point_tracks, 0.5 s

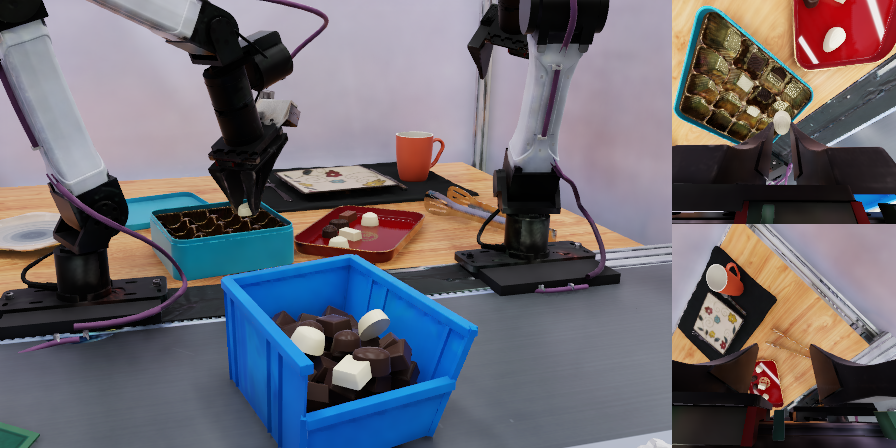R 303 -262 1218, 21 53 82, 83 35 -44, 84. L -128 -32 1007, 19 79 59, 89 11 -44, 26. Camera 354, 0 -96 -29
0: (507.1, 23.3, 1.119)
1: (480.5, 68.1, 1.241)
2: (536.0, 83.1, 1.195)
10: (224.9, 130.9, 0.937)
11: (261.4, 203.8, 0.997)
12: (235.3, 200.7, 1.017)

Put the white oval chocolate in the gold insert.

0: (507.1, 23.4, 1.119)
1: (480.5, 68.0, 1.241)
2: (536.0, 83.1, 1.195)
10: (226.3, 136.8, 0.944)
11: (256.5, 209.9, 1.005)
12: (236.6, 207.1, 1.020)
